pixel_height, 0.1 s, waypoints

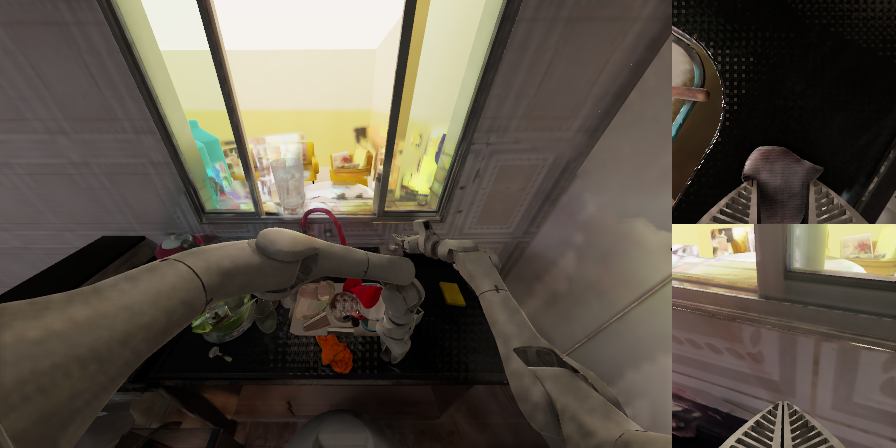R 276 533 707, -34 43 84, 92 0 38, 0. L 182 725 298, 6 100 3, 51 0 -86, 33. Base. Camera 743, 0 55 84, 100 0 0

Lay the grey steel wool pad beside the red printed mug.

R395237209501500500500 L389353018501501500495 B500500500
